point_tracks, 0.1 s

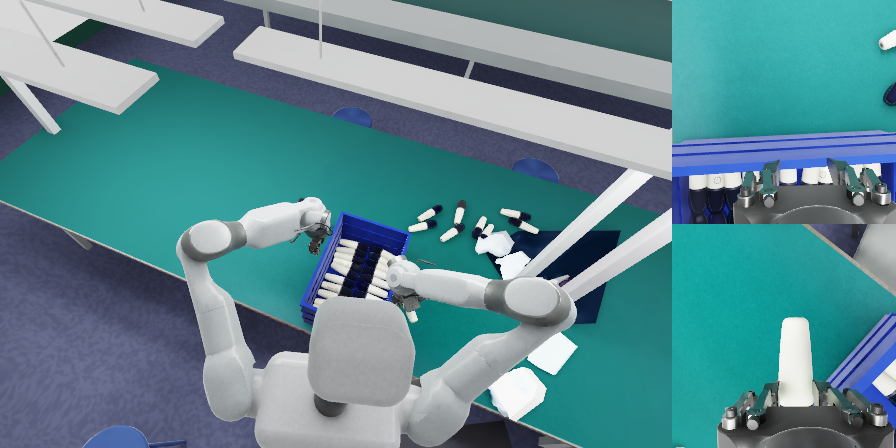R 250 280 1254, 22 43 88, -92 39 4, 34. L -64 93 1356, 1 44 90, 34 -85 41, 53. Camera 1444, 3 -55 -83
0: (405.2, 294.6, 1.149)
1: (413.7, 300.2, 1.253)
2: (399.6, 306.0, 1.255)
10: (317.5, 235.4, 1.249)
11: (322.7, 240.1, 1.371)
12: (315.8, 256.7, 1.341)

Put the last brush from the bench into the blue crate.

0: (396.4, 290.3, 1.149)
1: (402.5, 296.0, 1.257)
2: (392.3, 300.7, 1.257)
10: (312.9, 234.0, 1.249)
11: (318.3, 238.6, 1.372)
12: (311.4, 255.2, 1.342)
